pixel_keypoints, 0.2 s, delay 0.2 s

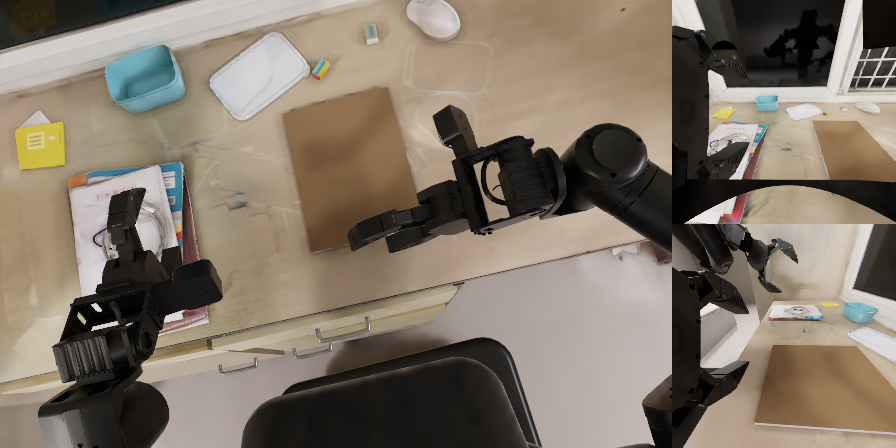R 48 32 785, -72 36 59, 65 7 76, 91. L -263 -15 759, -12 -64 76, 22 73 65, 108. Camera 879, -12 -26 -96

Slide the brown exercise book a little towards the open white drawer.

R616477454518520448570525469 L309571498339528496303434499
